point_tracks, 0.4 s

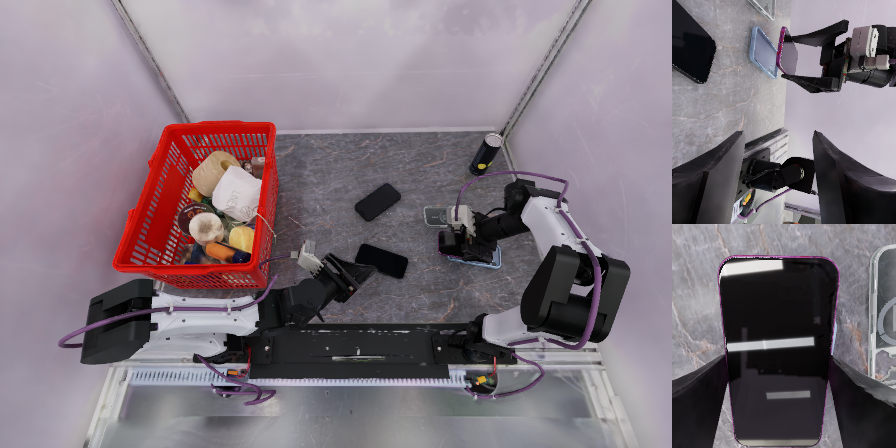R 347 57 834, -52 31 80, 13 -90 43, 72. L 69 114 722, 66 -51 55, 28 -52 -81, 48. Camera 851, -3 -49 -87
0: (506.8, 232.5, 0.738)
1: (465.0, 261.1, 0.814)
2: (463.3, 229.8, 0.853)
10: (330.9, 305.9, 0.656)
11: (370.6, 266.8, 0.695)
12: (360.3, 278.0, 0.750)

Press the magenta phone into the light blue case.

0: (518.3, 235.8, 0.754)
1: (477.4, 255.3, 0.846)
2: (477.3, 238.4, 0.866)
10: (330.9, 305.9, 0.656)
11: (370.7, 266.8, 0.695)
12: (360.3, 278.0, 0.750)
